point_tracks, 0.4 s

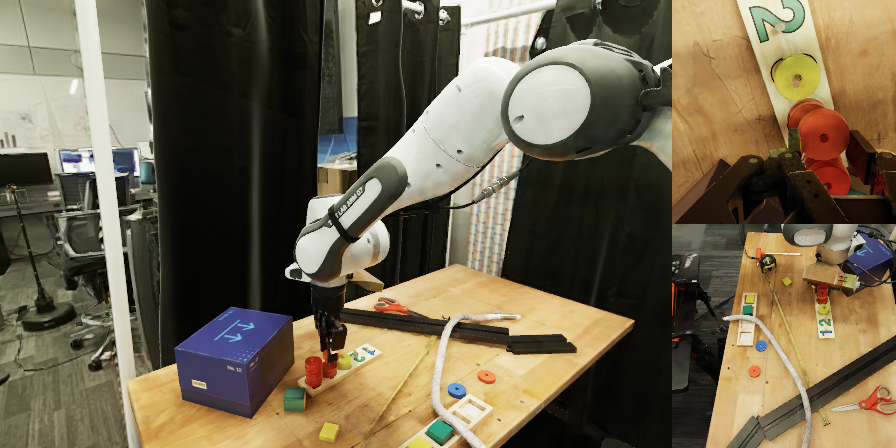R -14 278 810, 2 97 24, 39 22 -89, 35. Camera 537, -2 -97 -24
0: (328.2, 301.0, 0.781)
1: (324.9, 345.3, 0.835)
2: (334.5, 358.6, 0.786)

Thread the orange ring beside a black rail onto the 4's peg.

0: (328.7, 300.6, 0.779)
1: (326.3, 346.3, 0.828)
2: (334.2, 357.1, 0.787)
